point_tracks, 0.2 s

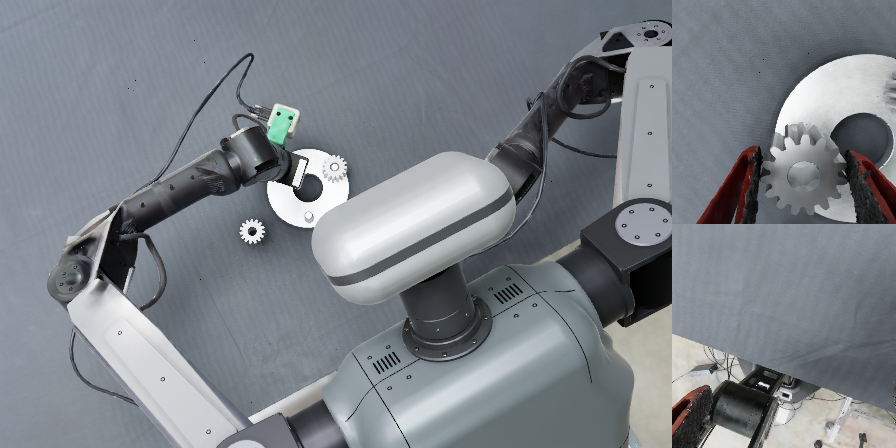R 180 32 1279, -20 40 89, 73 -55 41, 92. L -94 -92 1360, 8 -2 100, 94 32 -7, 42. Camera 1368, 0 -23 -97
0: (482.0, 212.9, 1.171)
1: (429.0, 266.1, 1.256)
2: (477.8, 225.1, 1.302)
10: (265.9, 163.5, 1.240)
11: (296.2, 173.3, 1.357)
12: (260.4, 161.3, 1.362)

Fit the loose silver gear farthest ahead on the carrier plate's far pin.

0: (482.0, 212.9, 1.171)
1: (428.8, 266.3, 1.255)
2: (477.9, 224.9, 1.302)
10: (266.9, 161.7, 1.242)
11: (284.7, 167.8, 1.360)
12: (273.1, 163.9, 1.362)
